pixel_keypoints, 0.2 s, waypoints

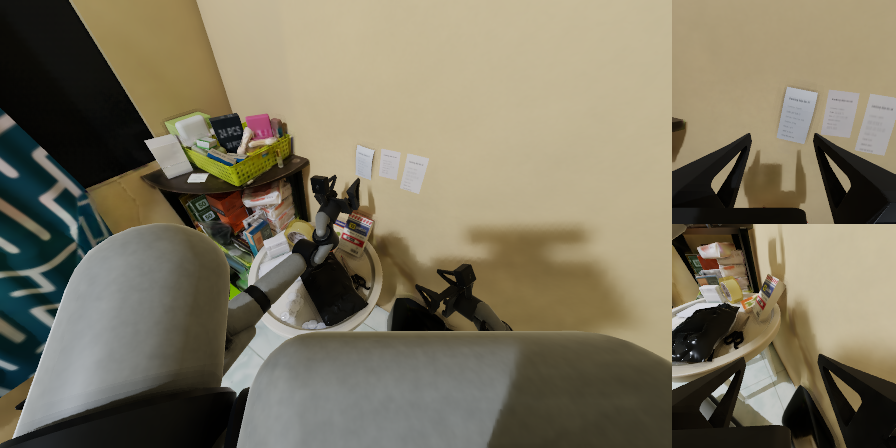R 272 163 617, -51 -36 78, 84 -38 38, 89. L 28 -128 627, 42 -84 35, 84 22 -49, 76. Base. Camera 663, 0 -70 -72

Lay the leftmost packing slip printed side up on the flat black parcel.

R635625500 L493480502528435497497426499
